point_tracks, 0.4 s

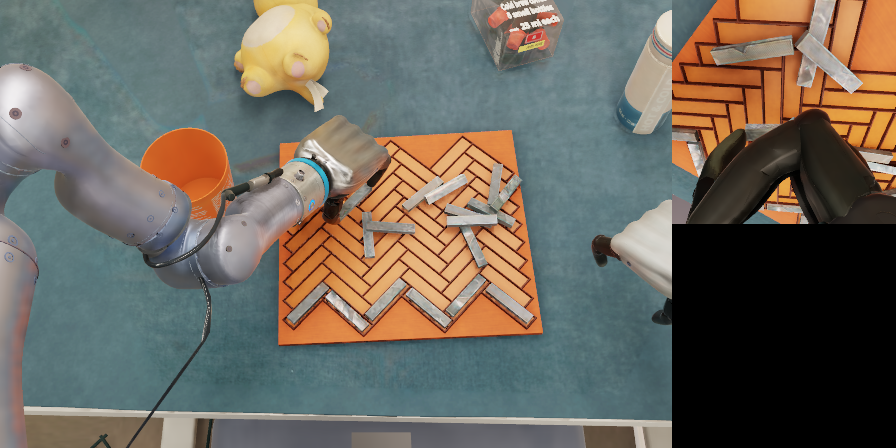R 321 70 808, -22 61 77, -60 -70 38, 72, tips -38 85 122, -51 143 130, -52 80 88, -62 79 67, -76 79 55. L 21 -29 919, 21 61 76, 67 -66 35, 60, tips 22 87 123, 39 138 134, 41 76 89, 54 80 72, 68 78 57. Camera 862, -6 -44 -90
0: (696.8, 221.3, 0.716)
1: (664.1, 320.2, 0.790)
2: (600.6, 258.1, 0.826)
3: (-0.038, 0.085, 0.122)
4: (-0.051, 0.143, 0.130)
5: (-0.052, 0.080, 0.088)
6: (-0.062, 0.079, 0.067)
7: (-0.076, 0.079, 0.055)
10: (332.0, 131.8, 0.827)
11: (373.6, 179.8, 0.933)
12: (331.1, 221.8, 0.905)
13: (0.022, 0.087, 0.123)
14: (0.039, 0.138, 0.134)
15: (0.041, 0.076, 0.089)
16: (0.054, 0.080, 0.072)
17: (0.068, 0.078, 0.057)

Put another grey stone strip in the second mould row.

0: (697.0, 221.5, 0.716)
1: (665.8, 322.0, 0.790)
2: (599.0, 256.6, 0.826)
4: (-0.051, 0.142, 0.131)
10: (289.9, 189.6, 0.800)
11: (336.4, 234.0, 0.902)
12: (300.6, 269.7, 0.883)
